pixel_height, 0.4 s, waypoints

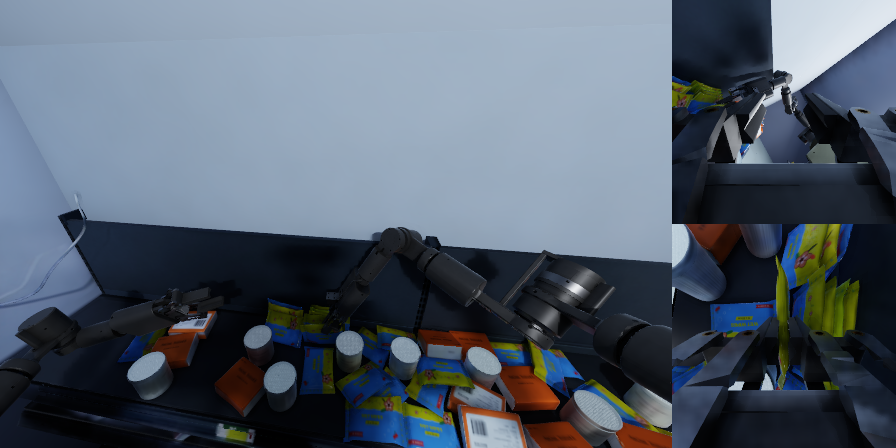R -23 569 473, -46 88 2, 3 -1 100, 8. L -295 403 413, 95 -26 16, -16 -88 -45, 43. Base. Camera 653, 0 44 90, 100 -1 0

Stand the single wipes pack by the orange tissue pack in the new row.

R326326084501499500496 L212298250500500500501 B500500500
